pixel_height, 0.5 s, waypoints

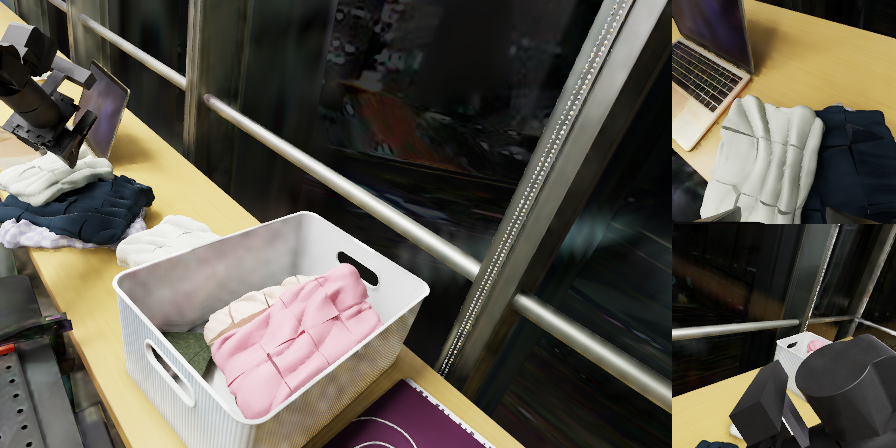R -467 399 779, 2 71 71, 96 19 -22, 73. Camera 551, 10 48 87, 98 -21 0

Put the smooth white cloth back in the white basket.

R064178088504501504501
